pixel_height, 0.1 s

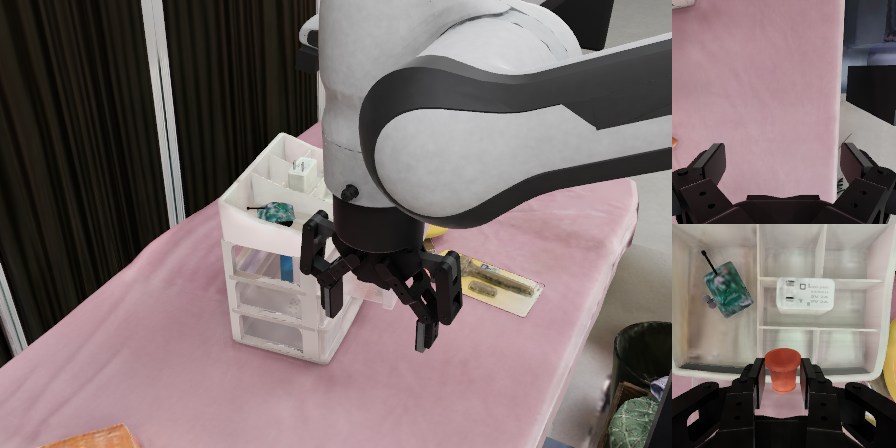R 4 490 859, -22 97 6, 32 2 95, 27. L 34 451 493, 1 100 1, 86 -1 -51, 85. Camera 760, -1 57 82, 100 1 0

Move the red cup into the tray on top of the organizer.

R339165262502503501473
